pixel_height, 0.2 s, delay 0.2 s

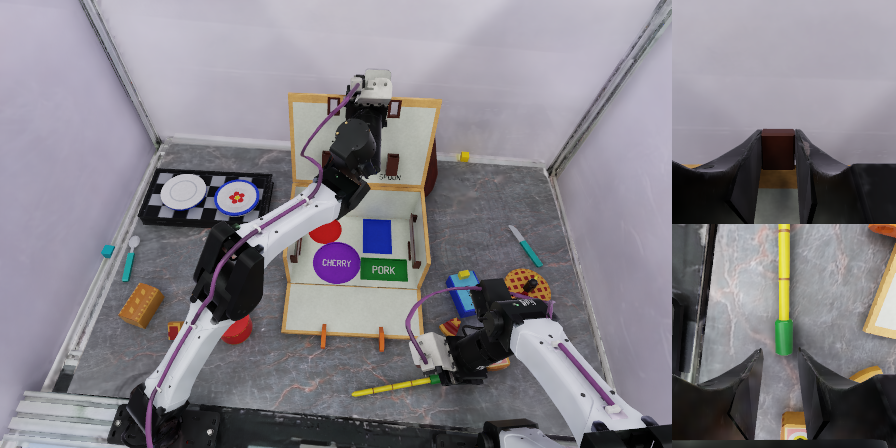R 225 821 202, -52 85 -12, -18 2 98, 32. L 67 520 676, 4 -33 94, 100 0 -4, 26. Camera 884, 1 83 55, 100 -2 0

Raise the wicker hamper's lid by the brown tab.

R445373063500500500501 L366084367500501499524
